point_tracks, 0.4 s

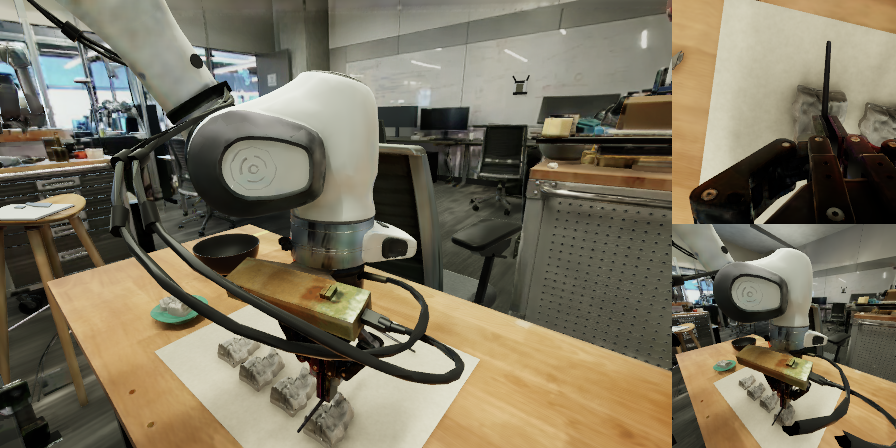R -11 198 405, -3 97 25, -88 -14 46, 4. Camera 387, -2 -95 -31
0: (329.4, 296.5, 0.375)
1: (335.6, 390.3, 0.399)
2: (318.9, 383.2, 0.410)

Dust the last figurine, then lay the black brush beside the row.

0: (362.9, 325.7, 0.334)
1: (369.1, 422.7, 0.365)
2: (354.8, 412.6, 0.378)
